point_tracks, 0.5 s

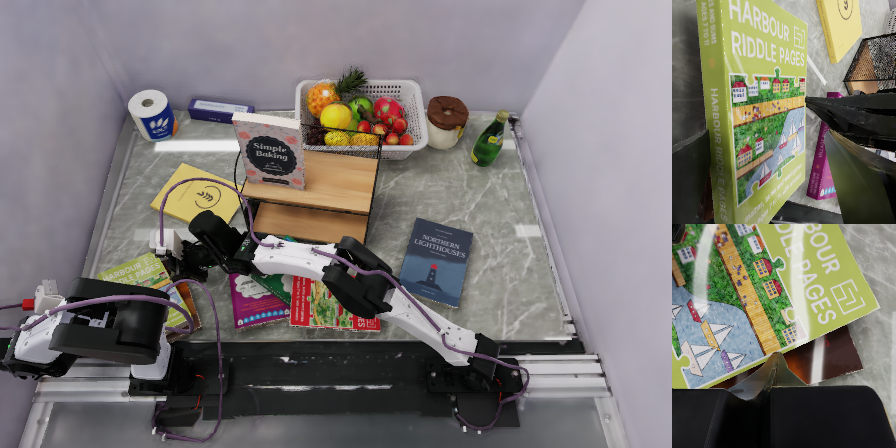R -369 120 985, -91 34 24, -20 -86 48, 0. L -451 171 916, 6 -49 87, 58 -69 -43, 89. Camera 969, 2 -51 -86
0: (218.1, 260.1, 0.956)
1: (173.6, 281.1, 0.980)
2: (173.4, 273.0, 0.990)
10: (91.2, 346.5, 0.812)
11: (132.1, 288.5, 0.893)
12: (113.2, 320.1, 0.940)

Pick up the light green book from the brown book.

0: (220.7, 263.1, 0.961)
1: (176.8, 285.4, 0.984)
2: (176.5, 277.5, 0.994)
10: (92.8, 340.6, 0.799)
11: (129.3, 276.9, 0.861)
12: (121.4, 307.4, 0.925)
